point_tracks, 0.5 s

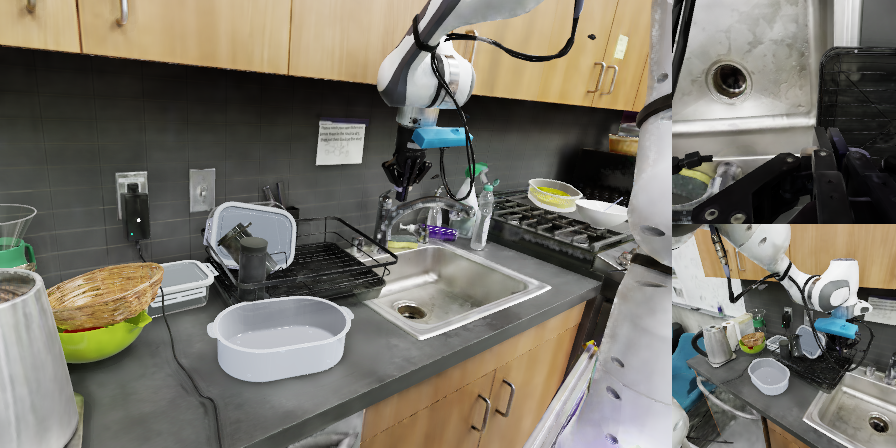R 154 -67 997, -11 90 42, -87 12 -48, 6. Camera 615, 8 -95 -30
0: (411.0, 145.7, 0.947)
1: (406.0, 195.0, 1.004)
2: (397.2, 196.0, 0.991)

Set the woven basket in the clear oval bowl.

0: (347.1, 153.4, 0.821)
1: (345.0, 212.4, 0.867)
2: (325.5, 210.7, 0.852)
